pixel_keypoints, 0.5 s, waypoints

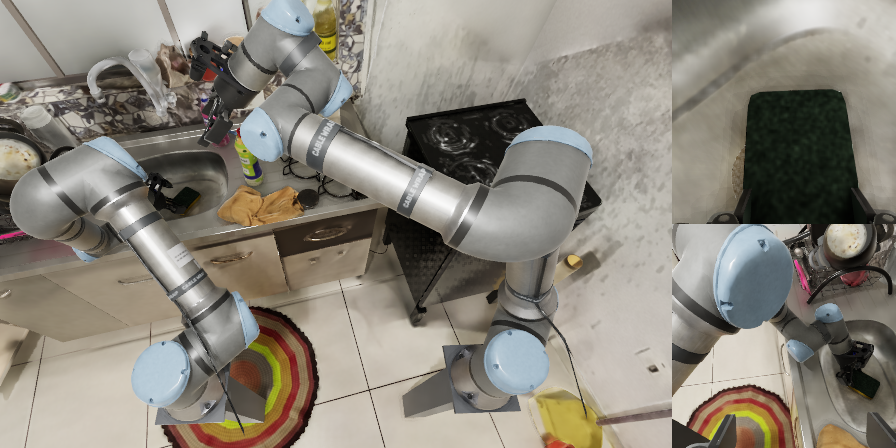R -280 -200 755, -68 44 59, -10 -85 52, 88. L -602 -73 1374, 26 6 96, 86 44 -26, 65. Camera 1039, 2 -52 -85

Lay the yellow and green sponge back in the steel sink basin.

R397303499366387499371333500 L323467504350477507340469500
